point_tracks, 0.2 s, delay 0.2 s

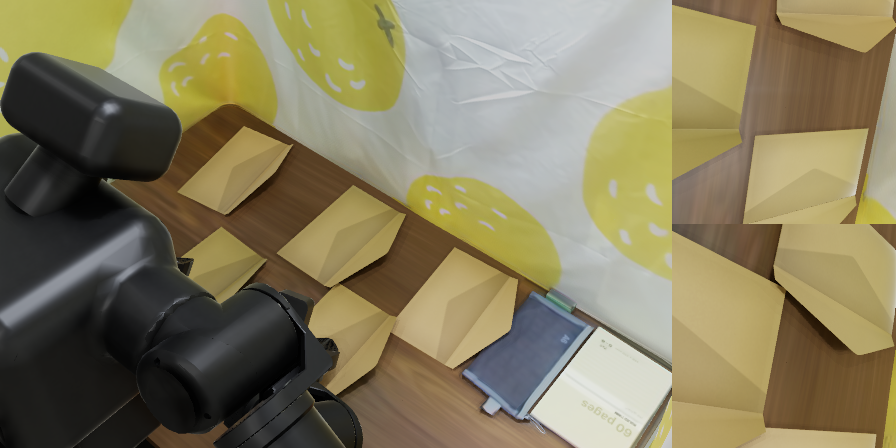R -17 191 1204, 30 -9 95, 92 30 -26, 0. L -249 48 1217, 58 11 80, 74 33 -58, 108. Camera 1056, 0 -66 -76
0: (298.5, 369.7, 1.090)
1: (319.3, 346.4, 1.206)
2: (331.2, 350.8, 1.201)
10: (112.6, 248.2, 1.121)
11: (201.9, 269.8, 1.180)
12: (150.6, 240.7, 1.255)

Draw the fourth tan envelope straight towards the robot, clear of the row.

0: (288.3, 385.4, 1.080)
1: (308.7, 362.3, 1.198)
2: (320.7, 366.7, 1.193)
10: (112.7, 248.1, 1.121)
11: (201.8, 269.7, 1.180)
12: (150.6, 240.8, 1.254)
